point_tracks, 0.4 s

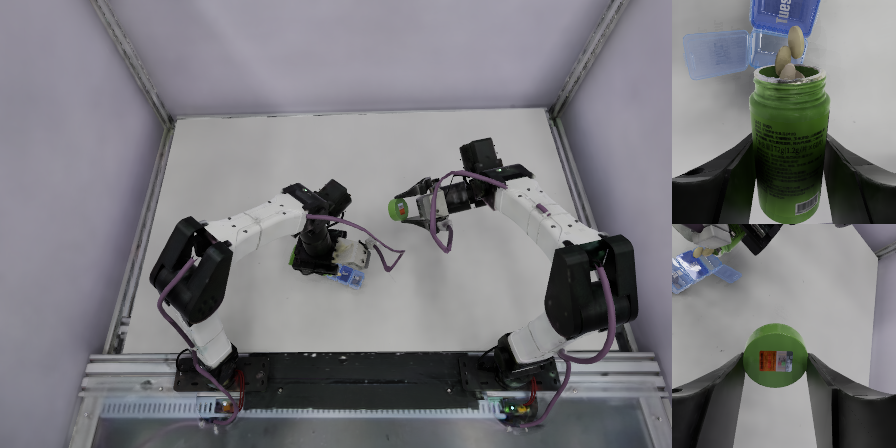R 141 -32 906, -91 23 35, -29 -95 -14, 48. L -58 88 983, 15 53 84, -21 84 -49, 49. Camera 955, -4 -49 -87
0: (458.8, 194.6, 0.864)
1: (406.5, 224.1, 0.911)
2: (397.8, 193.7, 0.901)
10: (299.4, 236.0, 0.883)
11: (307.3, 275.5, 0.966)
12: (314.5, 249.1, 1.000)

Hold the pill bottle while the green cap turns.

0: (458.8, 194.6, 0.864)
1: (403.7, 214.4, 0.908)
2: (400.5, 203.5, 0.904)
10: (303.6, 233.2, 0.879)
11: (308.4, 262.4, 0.978)
12: (310.7, 253.0, 0.989)
